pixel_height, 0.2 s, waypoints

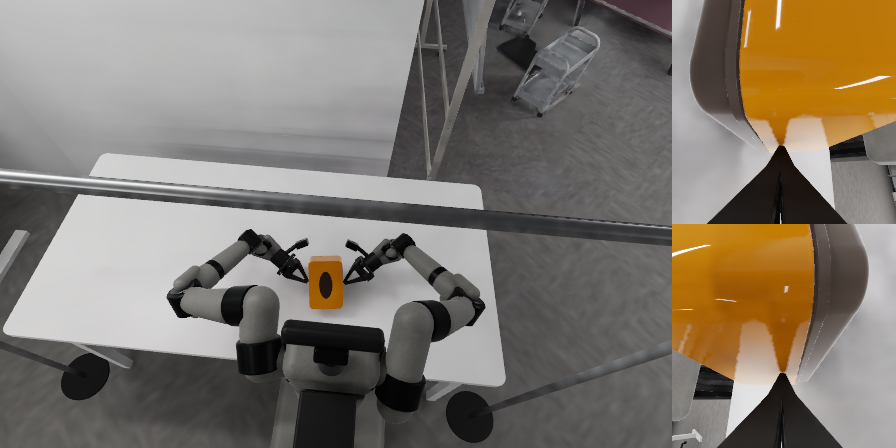R 56 1203 526, -78 42 -46, 4 77 63, 0. L -84 1200 529, 75 40 -52, -3 -77 -64, 0. Camera 1275, 1 85 53, 100 -2 0

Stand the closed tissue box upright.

R341278065517498505500 L309277062516501496500
